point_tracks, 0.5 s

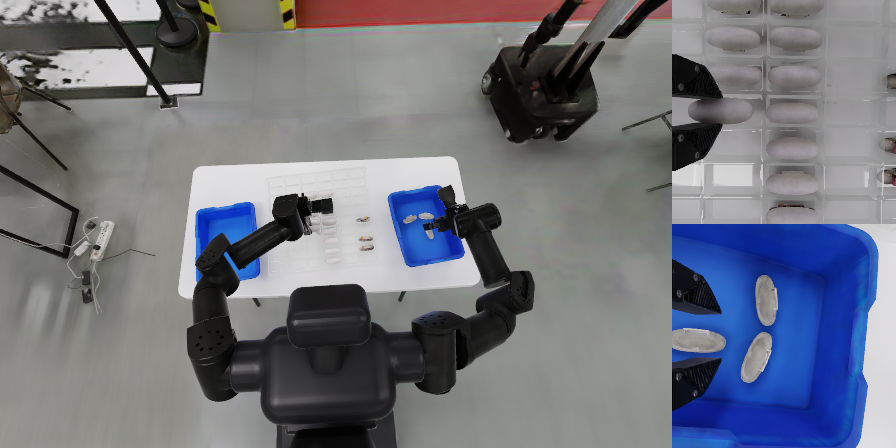R 378 2 1351, -19 7 98, 93 -30 20, 40. L -109 17 1333, 14 35 93, 11 92 -36, 22. Camera 1328, 0 -37 -93
0: (445.8, 222.3, 1.234)
1: (424.0, 226.8, 1.345)
2: (437.2, 222.2, 1.357)
10: (301.4, 217.1, 1.222)
11: (308.9, 233.3, 1.326)
12: (308.0, 223.4, 1.341)

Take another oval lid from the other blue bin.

0: (442.5, 222.3, 1.248)
1: (423.3, 227.7, 1.362)
2: (437.1, 223.8, 1.370)
10: (305.4, 217.4, 1.231)
11: (309.4, 231.3, 1.339)
12: (309.0, 226.6, 1.347)
